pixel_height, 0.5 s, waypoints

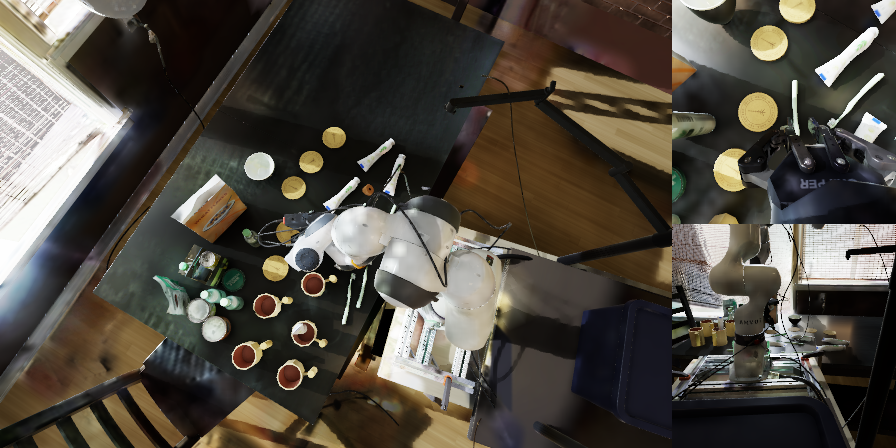R -90 1260 274, -3 91 41, 100 1 7, 34. Camera 1337, 0 97 24, 100 0 0

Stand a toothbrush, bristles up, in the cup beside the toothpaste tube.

R313237019500500500499
